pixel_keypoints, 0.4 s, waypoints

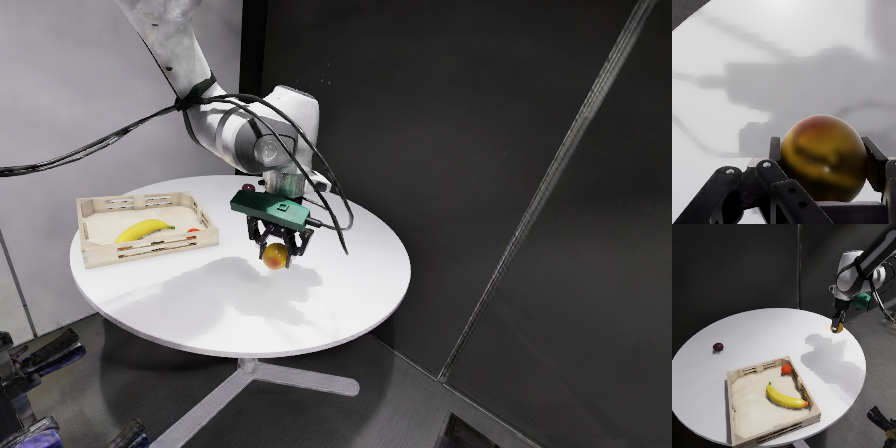R -133 78 655, -20 86 46, -95 -29 13, 59. Camera 502, 20 -88 -44

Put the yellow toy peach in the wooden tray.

R382436573390510573373506552
